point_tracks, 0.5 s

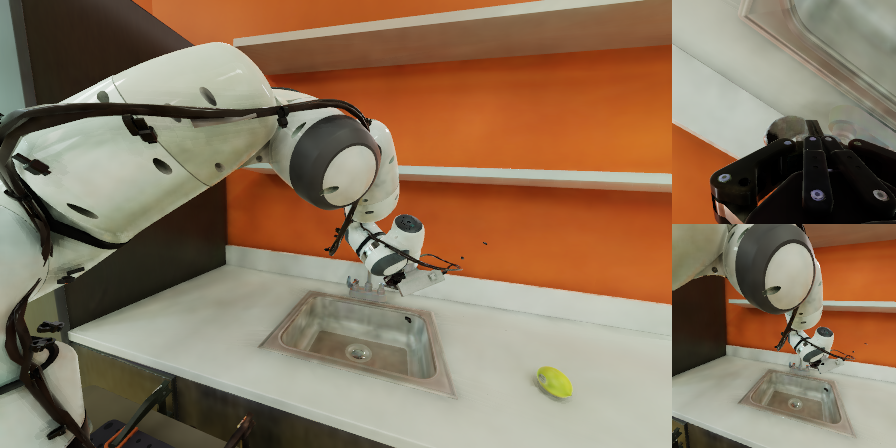R 233 222 825, 15 66 74, -93 35 -12, 0. Camera 539, 5 -99 -15
0: (402.4, 268.0, 0.736)
1: (402.5, 283.8, 0.826)
2: (397.6, 285.9, 0.824)

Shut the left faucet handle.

0: (347.5, 262.4, 0.749)
1: (356.5, 283.5, 0.821)
2: (351.1, 284.6, 0.823)
